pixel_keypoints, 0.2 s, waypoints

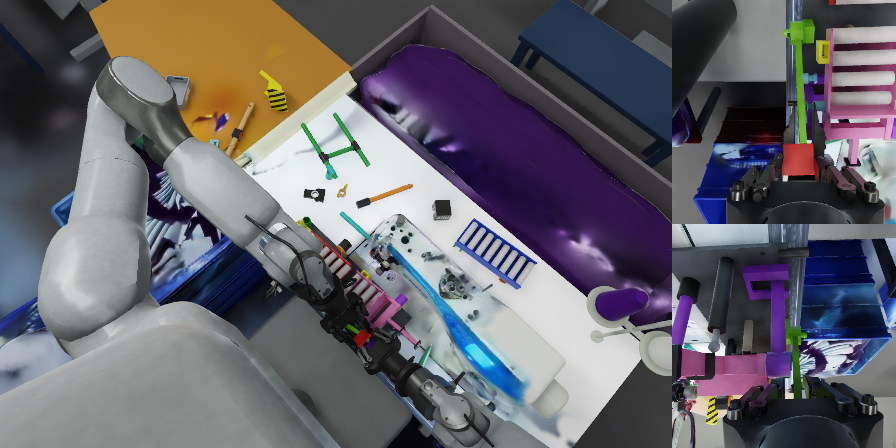R 34 225 966, -58 -39 71, -72 66 -23, 23. L 53 237 913, 41 65 64, 70 -67 23, 34. Camera 1086, 0 -34 -94

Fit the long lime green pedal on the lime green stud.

R549698494519637493504661491 L501624500532658498517683499
